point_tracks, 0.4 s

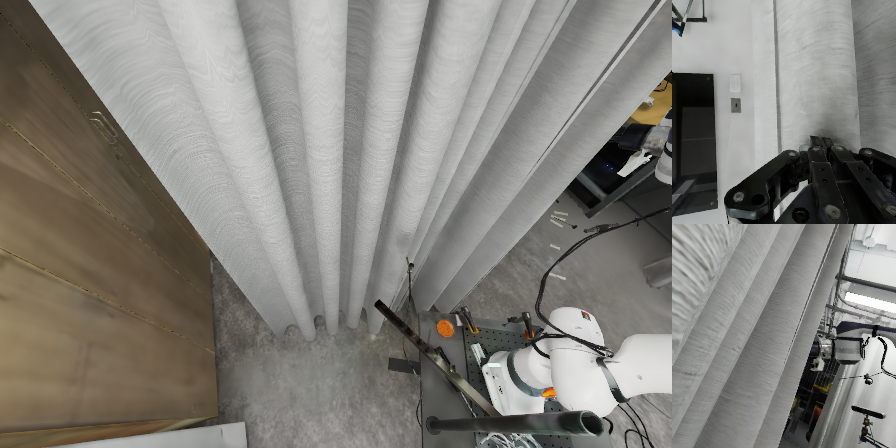R 810 -313 912, -51 -41 75, -83 44 -33, 5. Camera 1143, 0 -55 -83
0: (627.8, 135.5, 0.822)
1: (582.3, 128.3, 0.916)
2: (578.3, 130.7, 0.908)

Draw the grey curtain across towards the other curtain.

0: (645.6, 130.3, 0.832)
1: (600.1, 123.9, 0.930)
2: (596.4, 125.7, 0.924)
